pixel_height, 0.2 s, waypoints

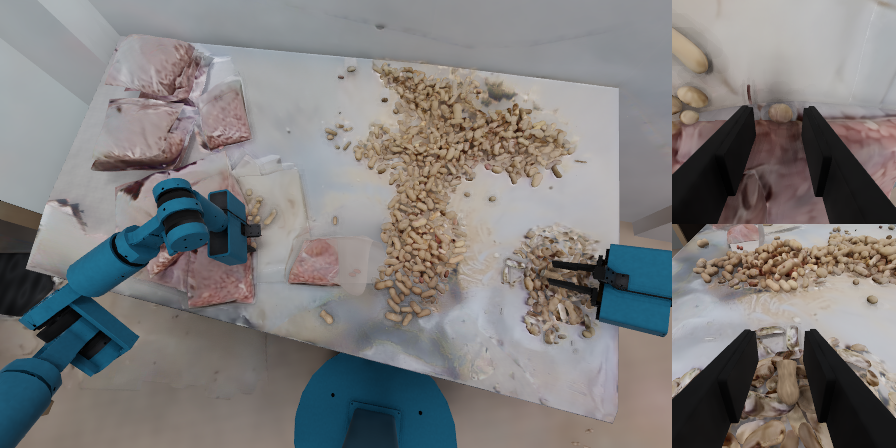R 351 679 102, -81 49 32, 36 0 93, 30. L -319 703 201, 0 100 0, 13 0 -99, 32. Camera 751, -14 94 32, 99 14 0

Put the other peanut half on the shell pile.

R540284083502505503501 L252244028499500500499
